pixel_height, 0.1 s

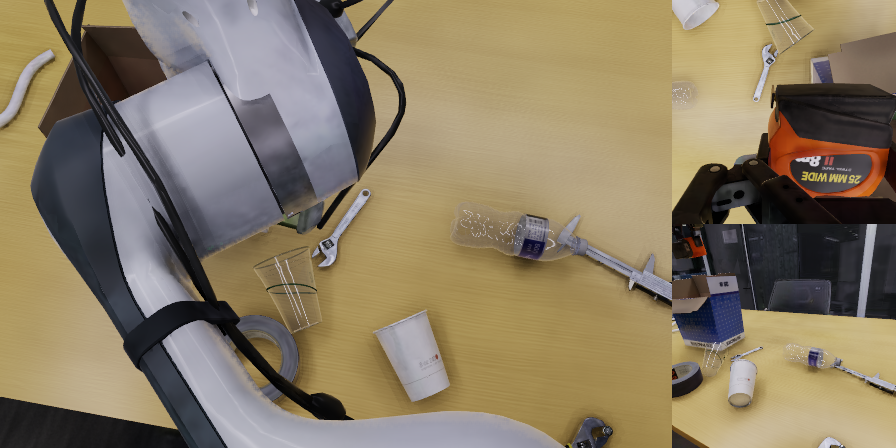R -72 587 292, 1 99 14, -97 -3 26, 77. Camera 989, 0 94 34, 100 0 0

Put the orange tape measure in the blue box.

R223113400503498498459
